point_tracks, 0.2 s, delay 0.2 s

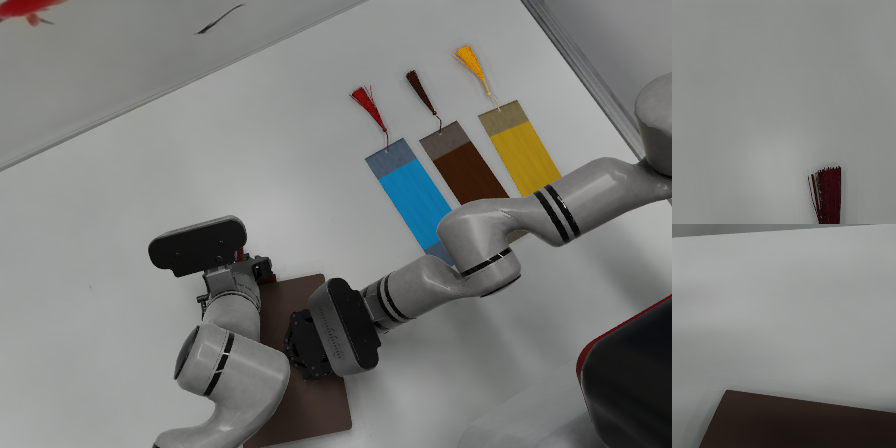R -67 177 755, -67 46 59, -38 -89 25, 0. L -135 55 783, -13 -20 97, 96 -26 8, 20. Camera 806, 0 -28 -96
0: (346.8, 324.7, 0.685)
1: (288.9, 363.1, 0.753)
2: (283.5, 349.0, 0.758)
10: (235.3, 291.4, 0.666)
11: (253.0, 260.1, 0.784)
12: (225.2, 267.6, 0.781)

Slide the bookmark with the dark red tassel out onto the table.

0: (348.3, 324.6, 0.687)
1: (291.2, 362.8, 0.756)
2: (285.8, 348.7, 0.761)
10: (237.0, 289.2, 0.676)
11: (254.6, 258.0, 0.794)
12: (226.7, 265.4, 0.791)
